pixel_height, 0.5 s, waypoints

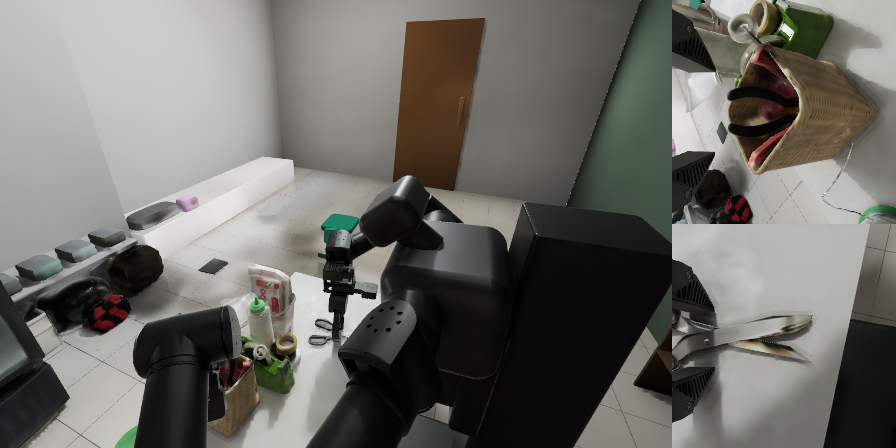R 8 827 796, -1 100 0, -17 0 -98, 54. L -292 611 525, -21 72 66, -95 0 -30, 75. Camera 836, 0 45 89, 100 0 0

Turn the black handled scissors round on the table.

R338332015500501500446 L214354225500501500501
